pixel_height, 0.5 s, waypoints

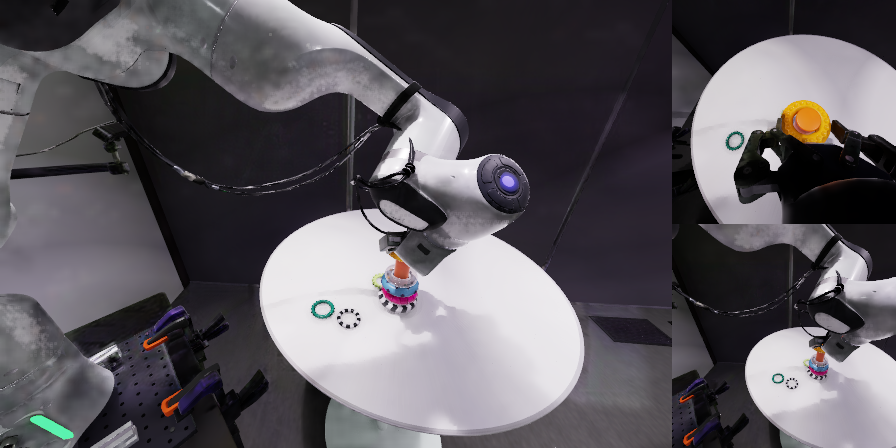R 164 336 489, -6 72 70, 100 2 6, 87. Camera 514, 0 48 88, 100 1 0

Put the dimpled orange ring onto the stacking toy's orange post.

R404262138501500497460
